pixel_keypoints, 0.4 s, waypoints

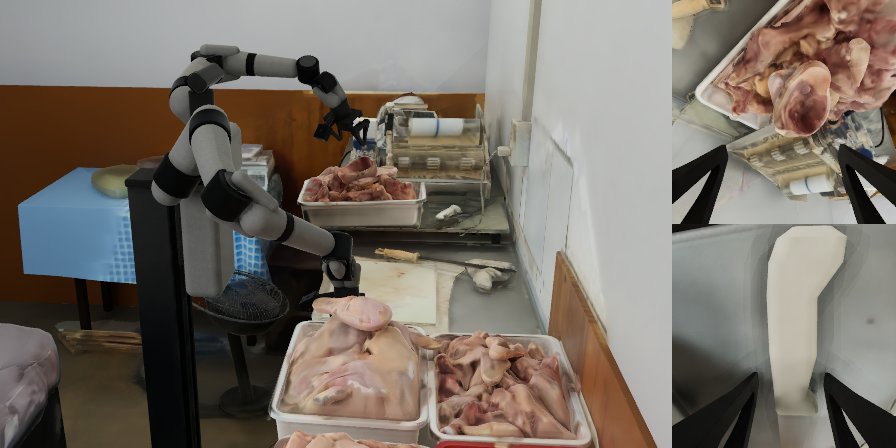R 33 261 1762, 8 94 34, 22 -34 91, 53. L 45 -246 2227, 30 73 62, -73 -24 64, 89. Camera 861, 0 -94 -34

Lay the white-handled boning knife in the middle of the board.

R510599500513674511515665490 L503324500501370501530379499
